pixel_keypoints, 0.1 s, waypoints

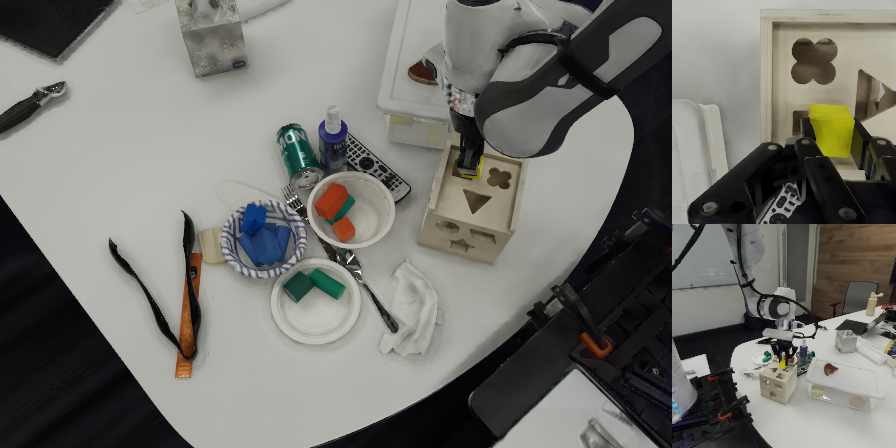R 218 -100 889, 19 45 87, -27 88 -39, 30. Camera 918, 0 -45 -89

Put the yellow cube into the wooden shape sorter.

R634332510633393503631408516
